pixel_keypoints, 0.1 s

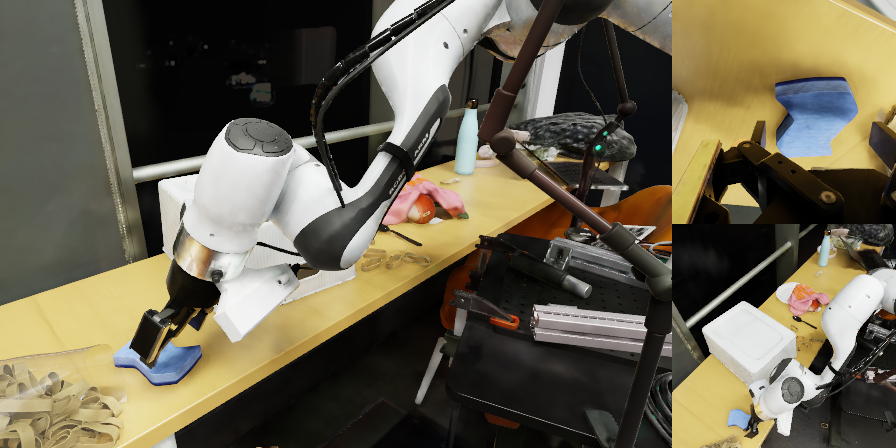R -230 169 615, -44 76 47, -38 32 -87, 89. Camera 430, 0 -93 -38

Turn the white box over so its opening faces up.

R366608511363668503311729508
